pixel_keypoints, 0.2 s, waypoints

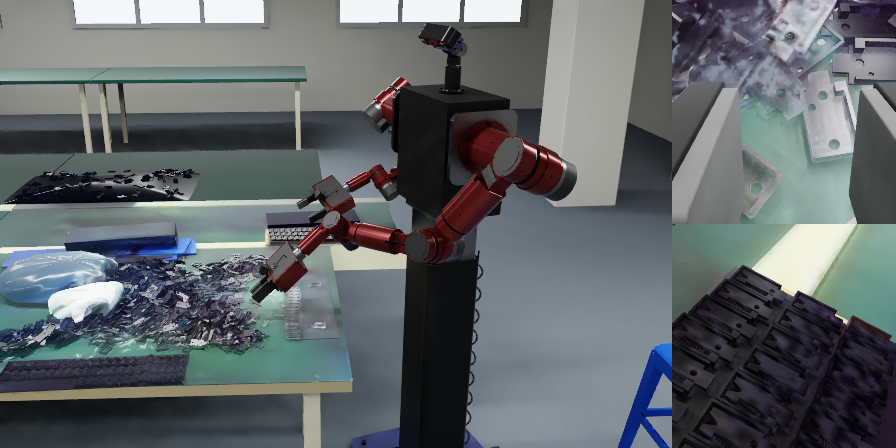R -97 -42 2332, -85 50 -17, -46 -55 69, 78. L -206 183 1833, -72 69 4, -24 -30 92, 24. Camera 855, 0 -94 -34

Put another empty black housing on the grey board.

L457556506422594509424606505
